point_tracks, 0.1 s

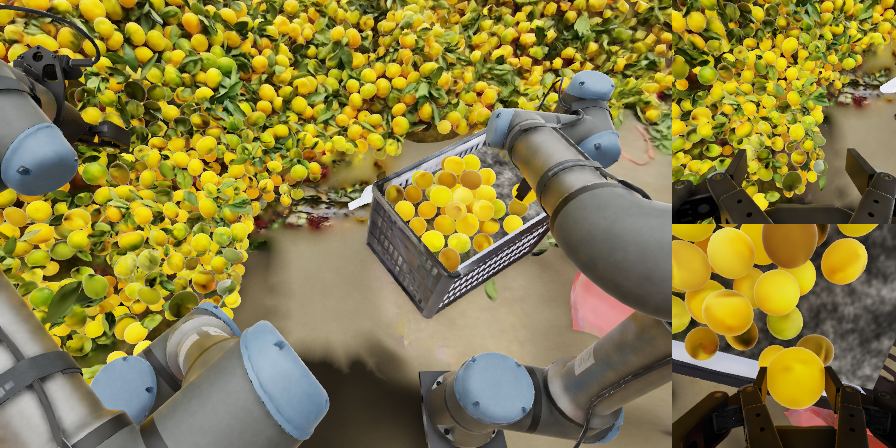R 478 -85 998, -2 57 82, 68 -60 43, 53. L -425 -136 721, -1 12 99, 100 -2 1, 88. Camera 1125, 2 -57 -82
0: (547.1, 156.7, 0.899)
1: (518.6, 198.7, 0.982)
2: (532.2, 182.4, 1.013)
10: (57.4, 125.4, 0.602)
11: (132.6, 148.8, 0.722)
12: (73.3, 149.8, 0.721)

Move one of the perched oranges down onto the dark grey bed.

0: (565.4, 146.0, 0.890)
1: (537.3, 186.6, 0.978)
2: (546.1, 175.8, 0.999)
